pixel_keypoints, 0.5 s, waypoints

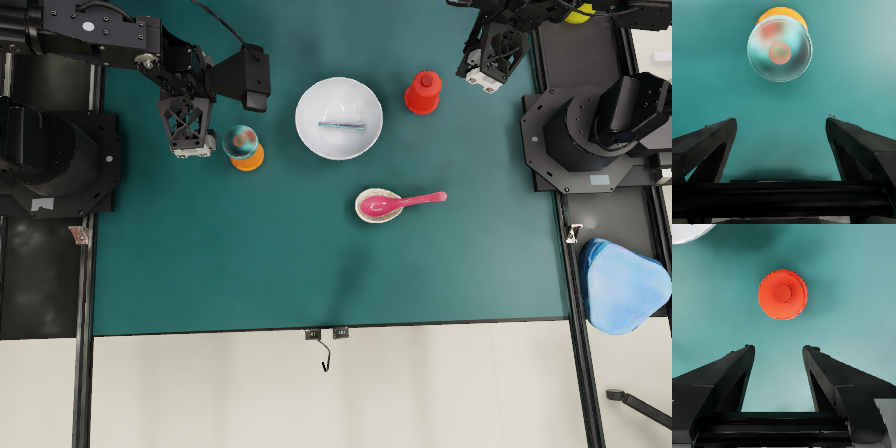R 202 -257 670, -33 6 94, 33 -93 18, 35. L -201 -153 664, 1 20 98, 8 98 -20, 67. Camera 764, 0 -19 -98

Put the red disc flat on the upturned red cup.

done
